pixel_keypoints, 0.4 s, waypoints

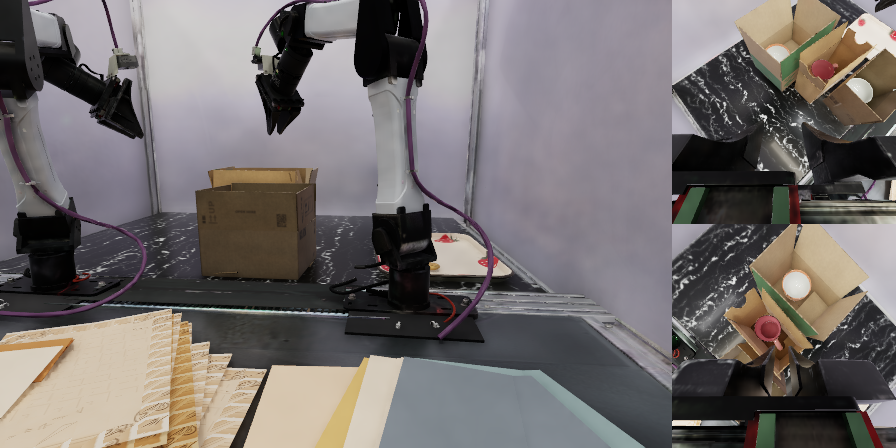R -146 -230 884, -46 51 73, 77 -18 62, 21. L -464 -215 858, 64 35 68, 68 14 -72, 61. Camera 250, 0 -98 -20

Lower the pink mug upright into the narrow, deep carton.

done
